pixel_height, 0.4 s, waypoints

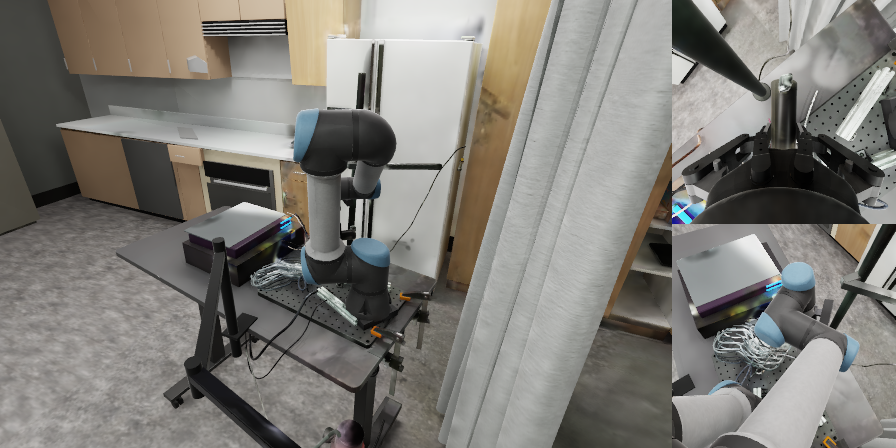R 1 668 1251, 16 99 5, 29 0 -96, 37. Camera 785, 0 44 90, 100 0 0

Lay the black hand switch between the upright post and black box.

R328234114500490500463
